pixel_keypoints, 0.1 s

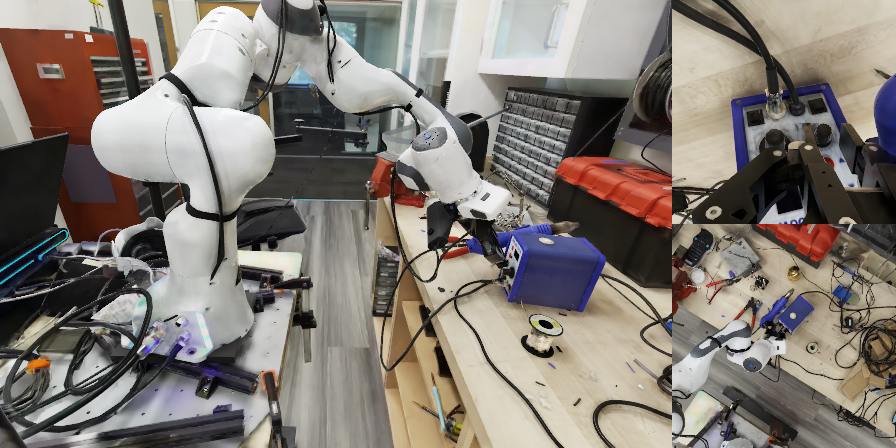R 378 79 747, 59 70 41, 21 -62 76, 26. Camera 465, 3 -90 -44

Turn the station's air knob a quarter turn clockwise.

R640500507663566504658543511
